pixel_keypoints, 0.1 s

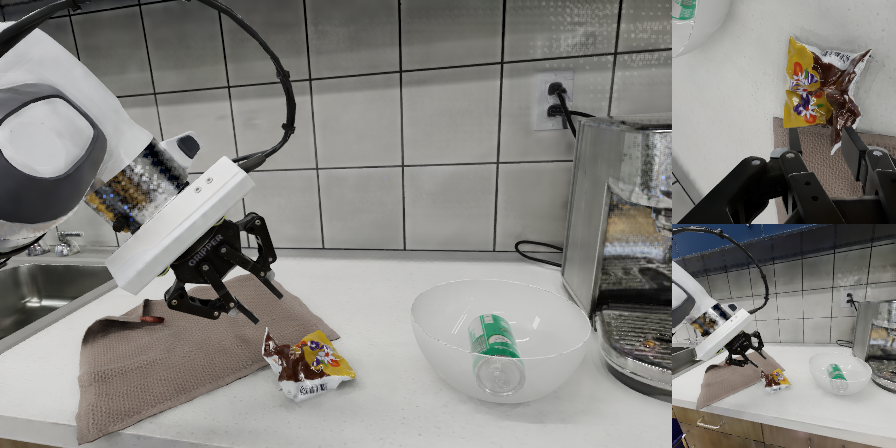R -89 93 495, 53 68 51, -69 70 -21, 36. Camera 333, -6 -96 -26

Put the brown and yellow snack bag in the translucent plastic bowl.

R341535520434595515401654511
